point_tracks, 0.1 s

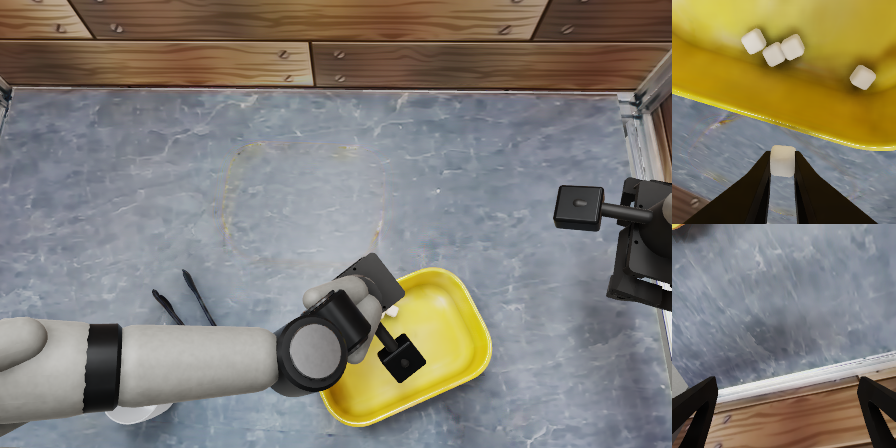R 332 39 580, 3 34 94, 31 -90 32, 89. L 26 93 680, 3 6 100, -79 61 -1, 14. Camera 777, -3 -33 -94
0: (687.3, 221.5, 0.468)
1: (616.3, 302.1, 0.563)
2: (628.2, 215.5, 0.598)
10: (356.5, 301.2, 0.560)
11: (345.2, 300.6, 0.680)
12: (365.3, 285.0, 0.681)

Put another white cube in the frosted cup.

0: (687.2, 221.3, 0.468)
1: (616.4, 302.0, 0.563)
2: (628.1, 215.4, 0.598)
10: (289.4, 305.6, 0.564)
11: (285.2, 305.8, 0.682)
12: (302.8, 293.0, 0.685)
